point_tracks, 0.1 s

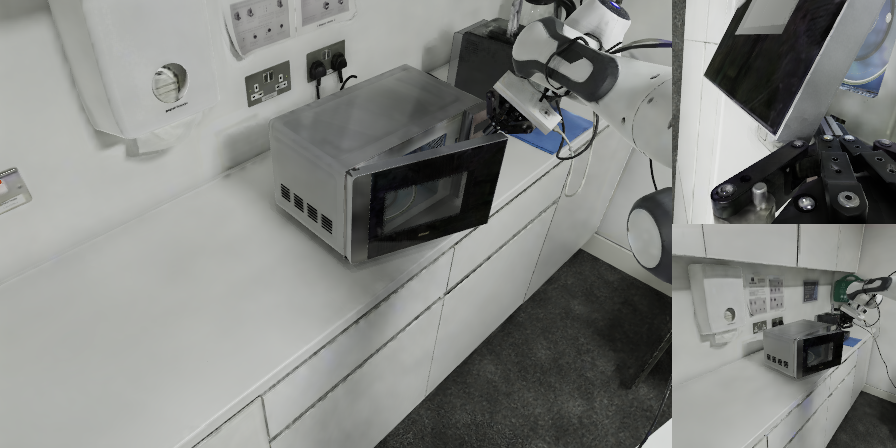R 330 -197 1160, -38 48 79, -73 -68 7, 0. Camera 862, 0 -75 -66
0: (525.6, 95.3, 1.065)
1: (492.6, 135.7, 1.160)
2: (485.6, 129.4, 1.161)

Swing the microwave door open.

0: (554.5, 118.0, 1.011)
1: (511.6, 158.2, 1.098)
2: (504.3, 151.9, 1.095)
